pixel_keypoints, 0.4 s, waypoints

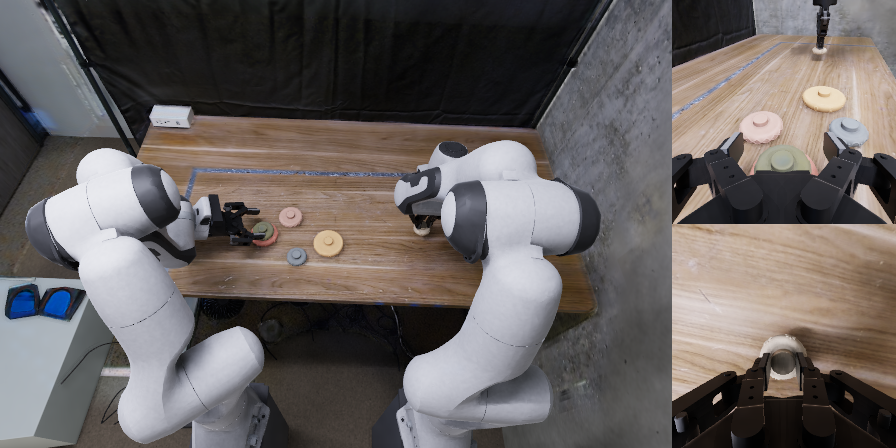R 269 -3 1258, -3 54 84, 98 -15 13, 25. L -230 -1 1231, 87 -1 49, 29 82 -50, 79. Camera 1114, 2 -54 -84

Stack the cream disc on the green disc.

R538453453531491458537490455 L433500480475525472469480480
